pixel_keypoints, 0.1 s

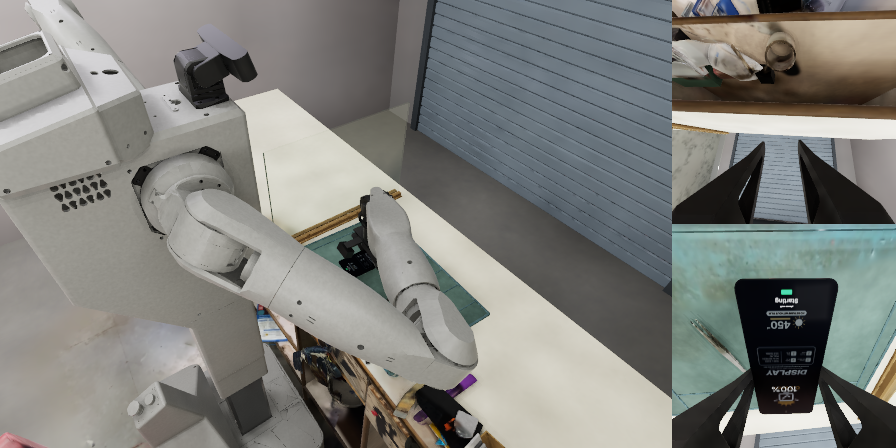R 102 95 1203, 0 69 72, -50 -63 60, 72. L -483 -190 1532, 65 25 72, -51 -55 66, 39. Camera 1214, 0 -73 -68

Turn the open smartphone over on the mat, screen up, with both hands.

R535517516537569522528552502 L346438544369447546376460544
